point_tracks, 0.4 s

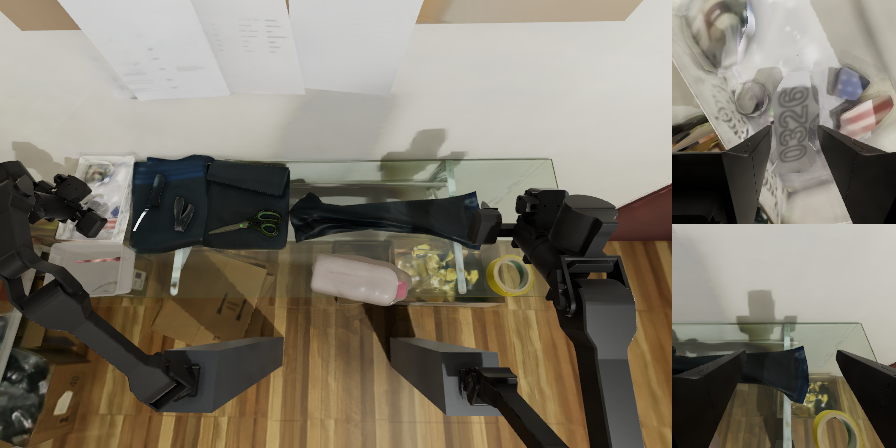R 326 -33 606, 1 -55 84, 100 0 -1, 85. L -694 -31 888, -10 7 99, 84 54 5, 38. Camera 861, -2 -30 -95
0: (541.4, 244.8, 0.506)
1: (480.2, 206.9, 0.607)
2: (536.0, 206.8, 0.605)
10: (52.4, 207.5, 0.769)
11: (95.1, 218.5, 0.890)
12: (76.7, 207.1, 0.887)

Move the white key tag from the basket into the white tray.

0: (541.4, 244.8, 0.506)
1: (480.2, 206.9, 0.607)
2: (535.9, 206.8, 0.606)
10: (55.0, 208.1, 0.775)
11: (90.6, 215.0, 0.894)
12: (84.3, 211.1, 0.893)
